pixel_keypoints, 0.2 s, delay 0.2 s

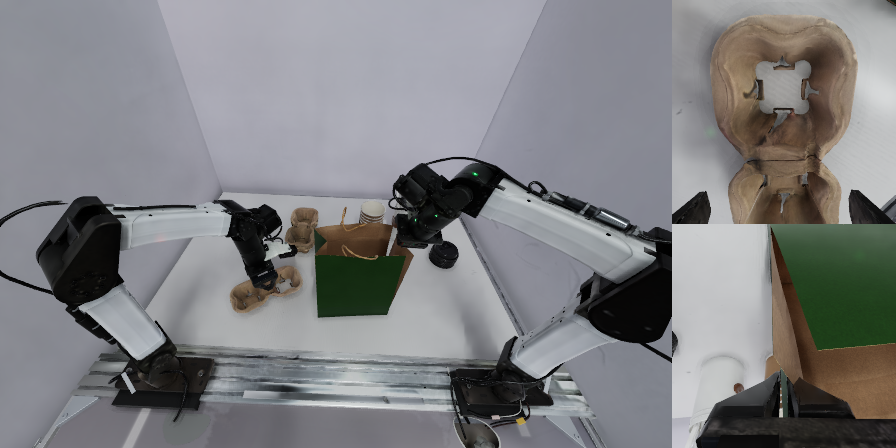R 169 49 613, -18 43 88, -98 -9 -16, 4. L -209 153 714, 6 69 72, 50 60 -62, 82. Camera 696, 3 -74 -67

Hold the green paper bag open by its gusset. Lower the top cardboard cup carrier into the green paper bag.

R587494505567526504561525505 L405519427428579435421543439
